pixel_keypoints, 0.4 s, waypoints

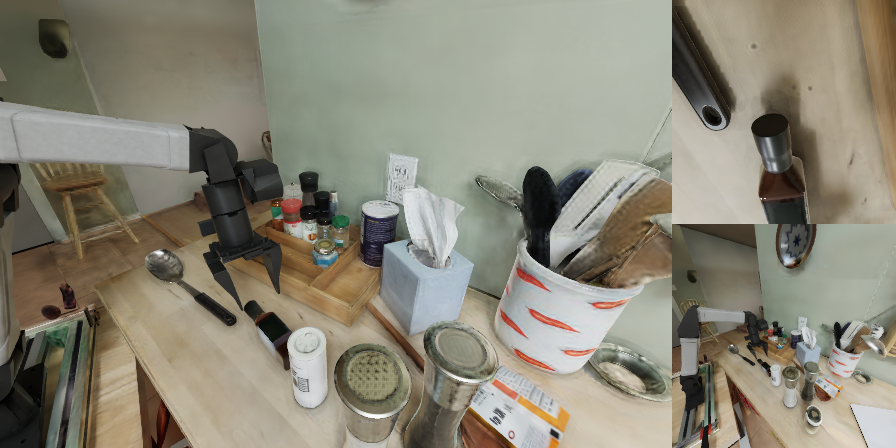R -130 120 463, 17 94 30, 82 -30 48, 62. Camera 414, -1 -88 -48

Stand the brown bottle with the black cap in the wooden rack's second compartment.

R415550534412661524451626536
